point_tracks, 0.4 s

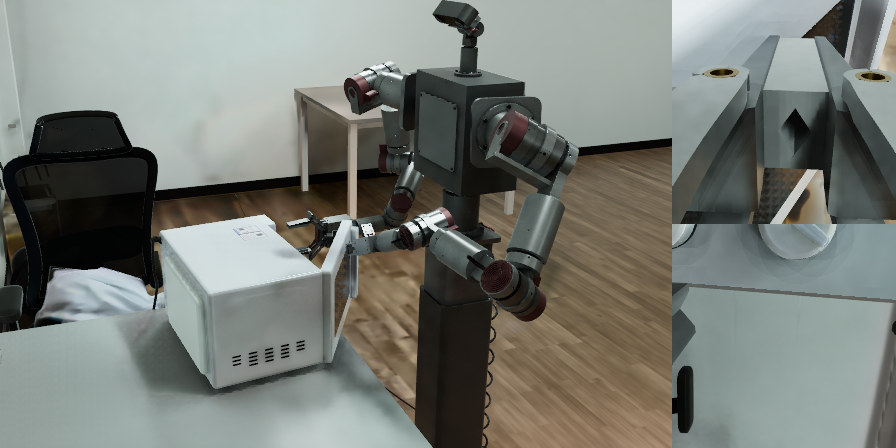R -139 45 2216, -89 15 -42, 4 -91 -42, 75. L 41 66 1992, -34 11 93, 93 -13 36, 0. Camera 977, 0 -94 -34
0: (325.0, 233.0, 2.267)
1: (287.2, 254.3, 2.236)
2: (287.8, 224.6, 2.196)
10: (369.7, 245.6, 1.881)
11: (355.3, 249.1, 1.996)
12: (348.2, 250.2, 1.989)

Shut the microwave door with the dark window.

0: (325.2, 233.0, 2.266)
1: (285.9, 252.4, 2.244)
2: (289.6, 226.8, 2.187)
10: (365.6, 244.0, 1.891)
11: (348.1, 247.8, 2.004)
12: (341.3, 249.1, 1.995)
